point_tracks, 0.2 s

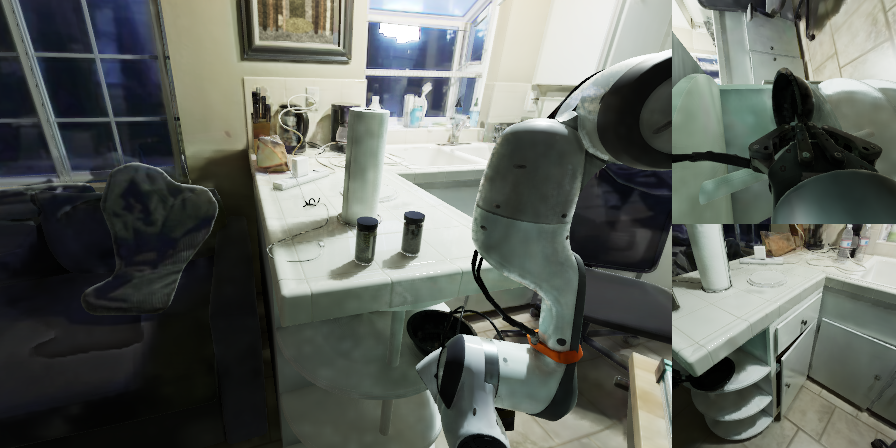R 257 312 774, 17 0 99, -8 100 1, 3. Camera 657, 2 -92 -40
0: (454.1, 379.5, 0.656)
1: (445.1, 351.1, 0.774)
2: (444.2, 360.8, 0.775)

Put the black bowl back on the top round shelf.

0: (450.4, 379.8, 0.668)
1: (441.1, 352.8, 0.787)
2: (440.4, 361.2, 0.787)
